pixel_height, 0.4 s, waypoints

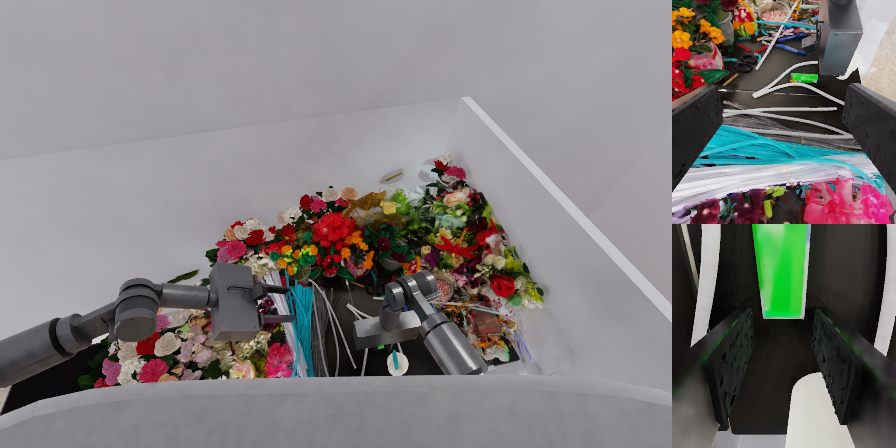R 115 952 322, 0 100 -3, 98 1 18, 32. L -135 716 350, 76 61 22, 27 0 -96, 68. Base. Camera 970, -1 77 64, 100 2 0

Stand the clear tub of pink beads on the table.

R385333075506501501498 L286304255500500500500 B500500501
